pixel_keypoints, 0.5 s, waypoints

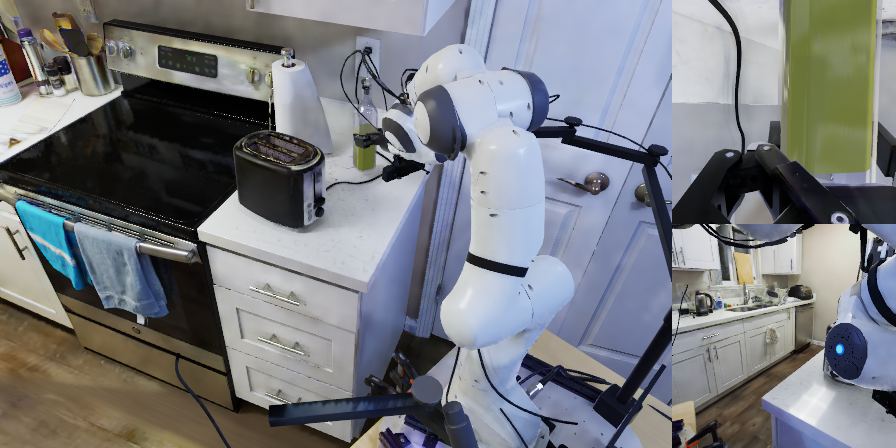R 87 -263 1476, -50 -25 83, -85 33 -41, 65. Camera 863, 1 -78 -63

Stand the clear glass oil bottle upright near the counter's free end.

R574398441552386437539393446
